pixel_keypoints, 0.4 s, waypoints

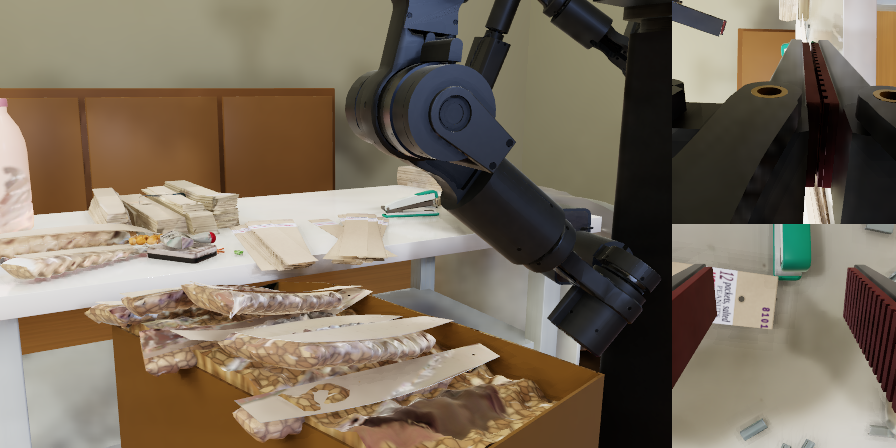R 240 -163 1316, -32 92 22, -18 -29 94, 55. L 284 1 1015, -6 -13 99, 1 99 13, 1. Camera 257, 0 -98 -20

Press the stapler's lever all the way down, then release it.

R640295499625384497611374501 L712501449677493455677478455
